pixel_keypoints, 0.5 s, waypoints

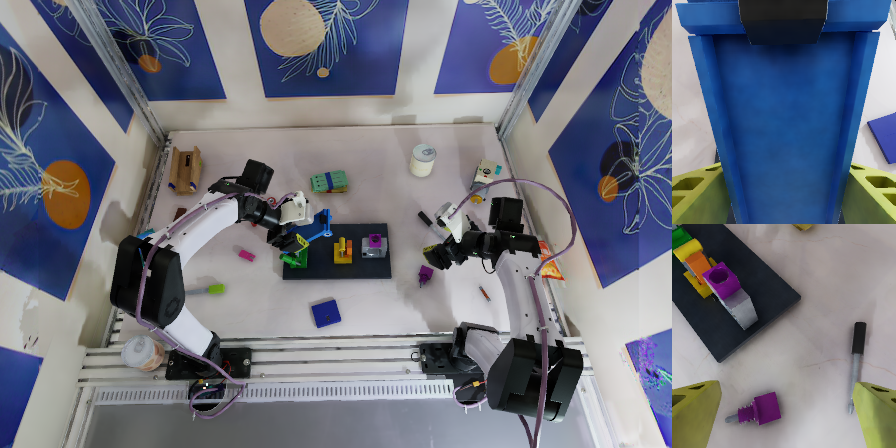R 248 38 904, -52 -6 85, 67 -65 37, 79. L -77 22 925, 73 36 59, -1 86 -51, 60. Camera 949, -2 -51 -86

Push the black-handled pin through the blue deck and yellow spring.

R642531500588546498613503501 L430489508469525518469506496
